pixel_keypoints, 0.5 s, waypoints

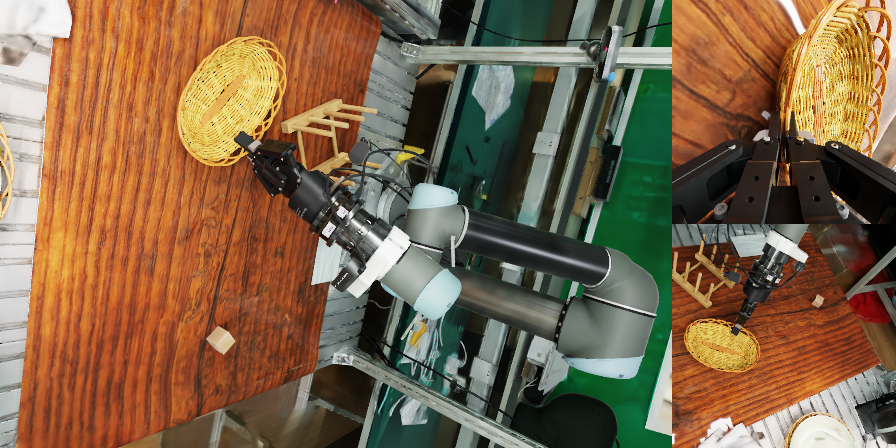R -142 -126 692, -78 -62 6, 26 -41 -88, 6. Camera 578, 78 23 -58

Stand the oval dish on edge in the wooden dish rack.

R533435388466399449464383459
